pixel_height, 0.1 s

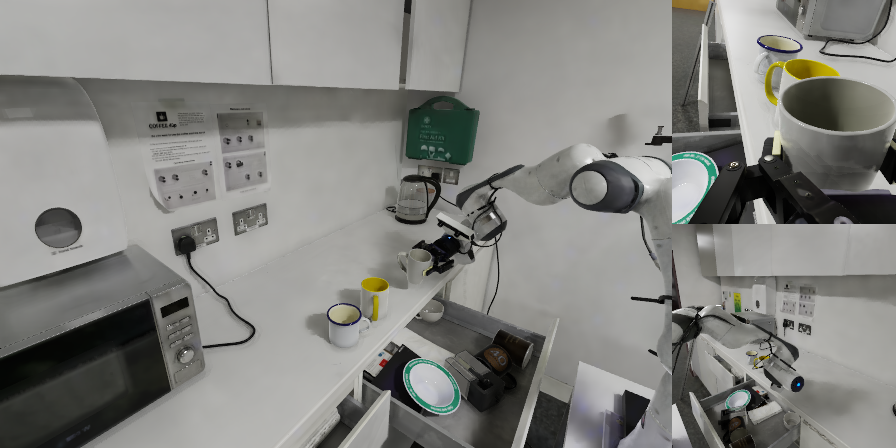R 257 502 913, -82 26 -50, -55 -19 81, 68. Camera 612, 0 36 93, 100 0 0

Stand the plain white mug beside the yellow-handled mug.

R407269093484517498460
